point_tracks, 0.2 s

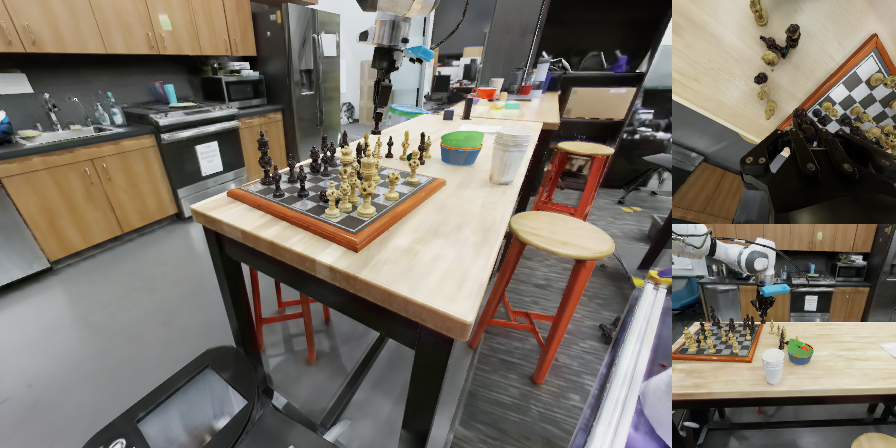R 115 -297 798, -10 87 48, 2 48 -88, 26. Camera 273, -2 -87 -49
0: (385.5, 67.4, 0.741)
1: (376.4, 115.3, 0.818)
2: (378.9, 117.9, 0.778)

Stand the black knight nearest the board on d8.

0: (372.5, 57.9, 0.708)
1: (366.3, 109.4, 0.775)
2: (367.1, 110.5, 0.758)
